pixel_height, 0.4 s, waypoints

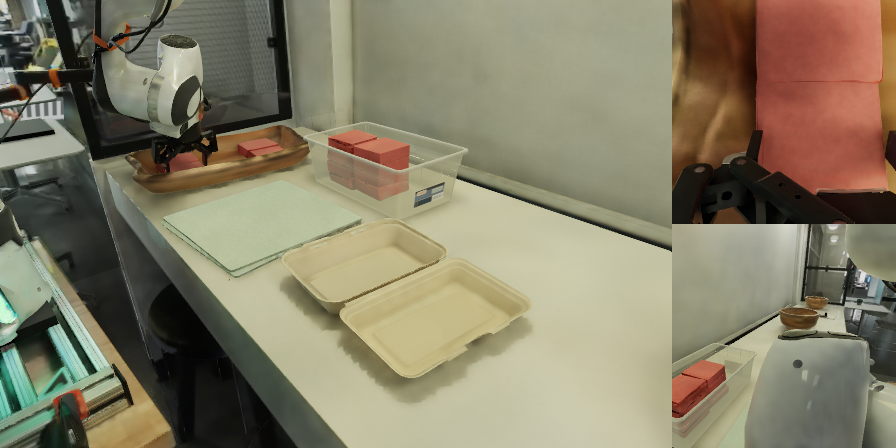R -390 368 1079, -24 89 39, 85 1 52, 88. Camera 409, -2 45 89, 100 5 0

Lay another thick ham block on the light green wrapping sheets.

R187174025501500500500
